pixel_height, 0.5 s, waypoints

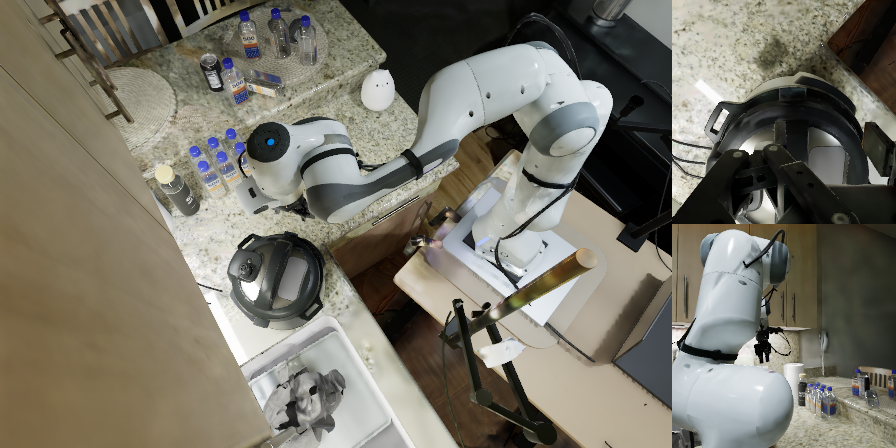R -108 872 404, 0 99 11, 96 3 -26, 60. Camera 1454, 0 92 40, 100 0 0

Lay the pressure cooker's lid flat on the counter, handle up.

R267253588487498500499
